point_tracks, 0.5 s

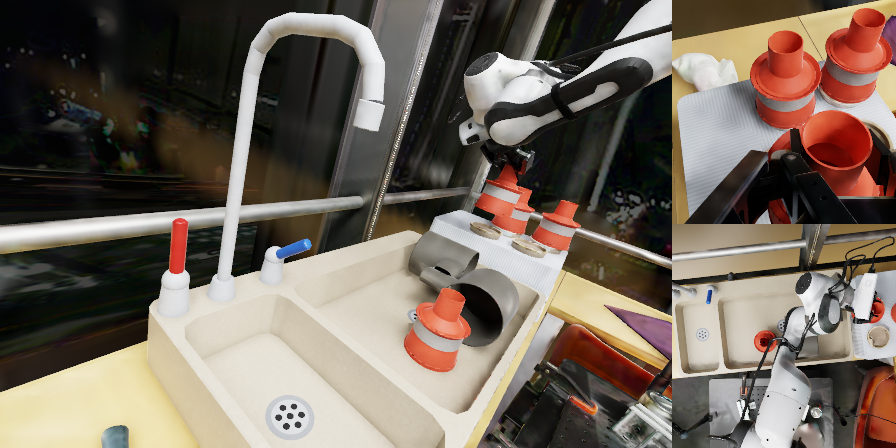R 484 -141 906, 52 56 64, 50 41 -76, 47. Camera 428, 23 -91 -34
0: (502.9, 141.5, 0.829)
1: (500.8, 169.5, 0.931)
2: (522.9, 176.5, 0.880)

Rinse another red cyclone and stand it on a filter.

0: (491.2, 166.2, 0.890)
1: (498.5, 189.0, 0.979)
2: (506.4, 191.9, 0.959)
